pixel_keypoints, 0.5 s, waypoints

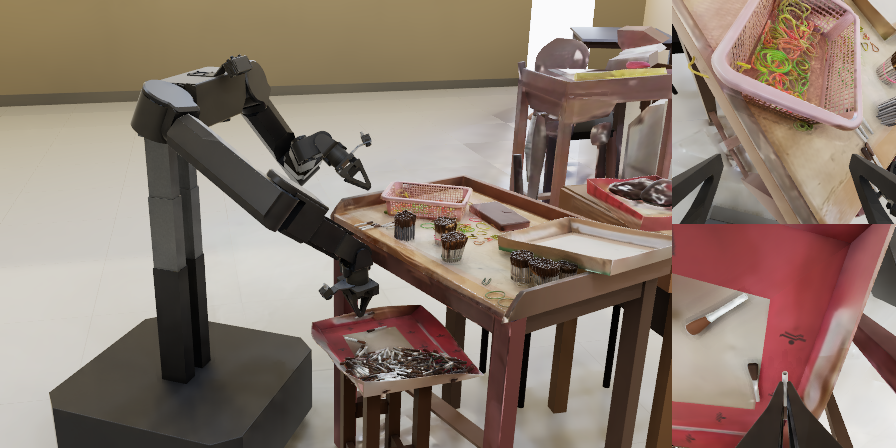R 61 223 1946, 8 92 39, -50 -30 81, 2. L 85 -109 2138, 72 69 -6, -5 -3 -100, 99. Camera 695, 0 -94 -34

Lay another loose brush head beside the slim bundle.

R522565499527630501524627497 L500397500530439502531444498
